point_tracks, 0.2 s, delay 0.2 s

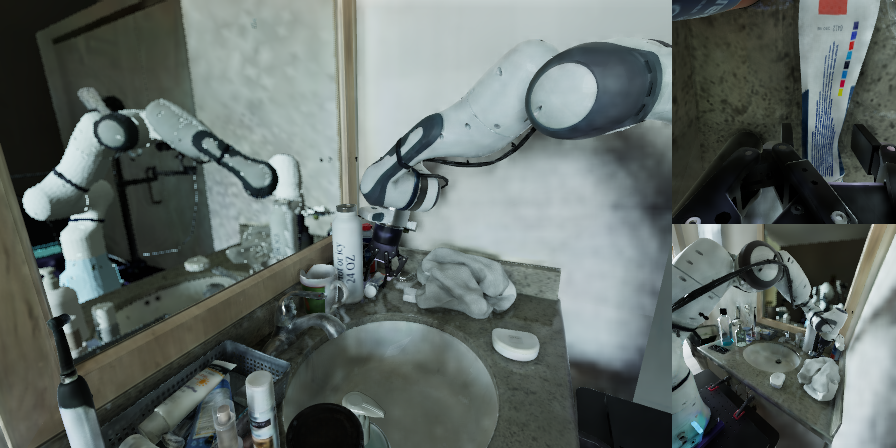R 109 157 895, -20 95 22, 89 27 -37, 50. Camera 414, -4 -96 -26
0: (385.8, 240.0, 0.869)
1: (363.8, 276.8, 0.908)
2: (387.5, 285.4, 0.882)

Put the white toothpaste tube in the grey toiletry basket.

0: (386.7, 244.6, 0.870)
1: (364.4, 280.6, 0.911)
2: (388.1, 289.6, 0.885)
